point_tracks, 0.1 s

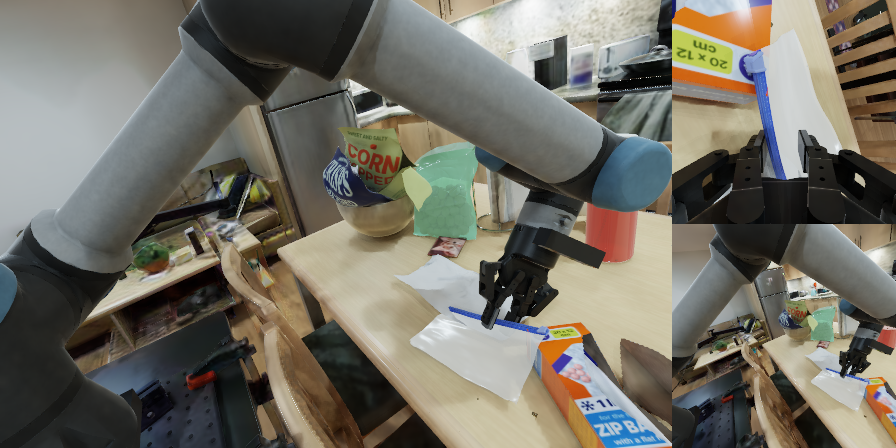R 267 157 546, -37 92 8, -92 -36 -14, 28. Camera 457, -24 -89 -38
0: (530.6, 253.0, 0.537)
1: (512.2, 325.1, 0.549)
2: (487.1, 315.7, 0.543)

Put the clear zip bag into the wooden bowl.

0: (530.5, 251.1, 0.535)
1: (508.3, 322.1, 0.547)
2: (490.9, 315.6, 0.542)
